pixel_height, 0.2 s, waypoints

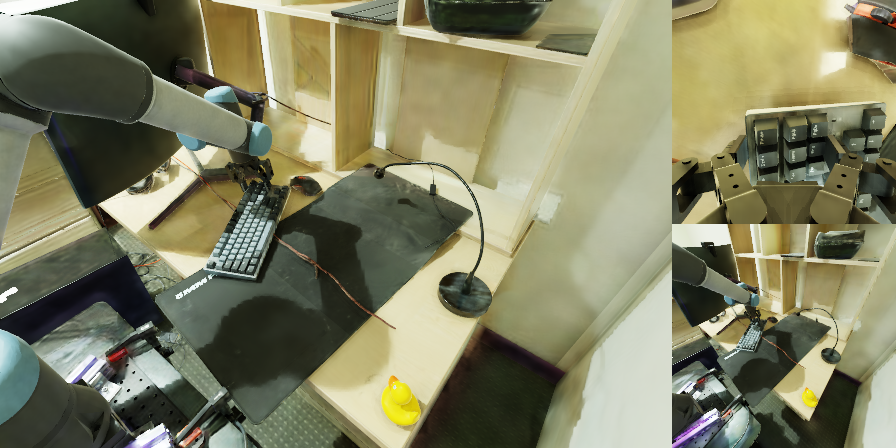R -244 620 884, 19 98 -4, 97 -20 -17, 65. Camera 668, 0 65 76, 100 0 0

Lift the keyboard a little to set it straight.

R262187050500528499461
